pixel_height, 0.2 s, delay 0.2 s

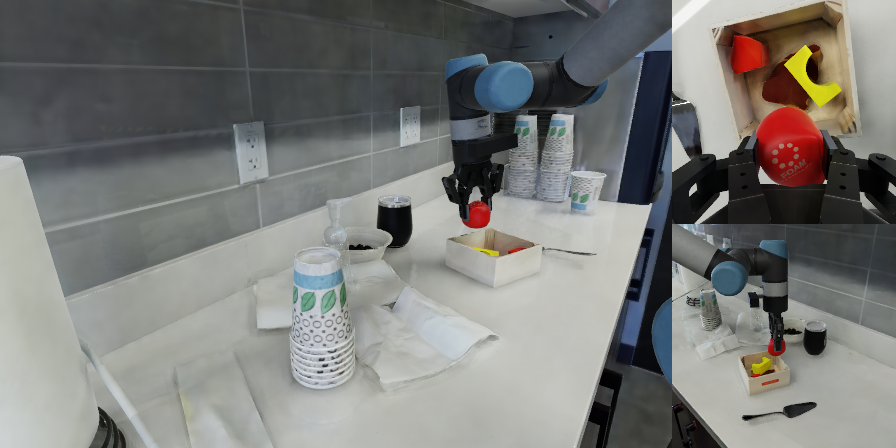R 286 247 815, 14 99 2, -94 14 -31, 41. Camera 368, -1 31 95, 100 4 0

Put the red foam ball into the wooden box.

R488209124503525497460
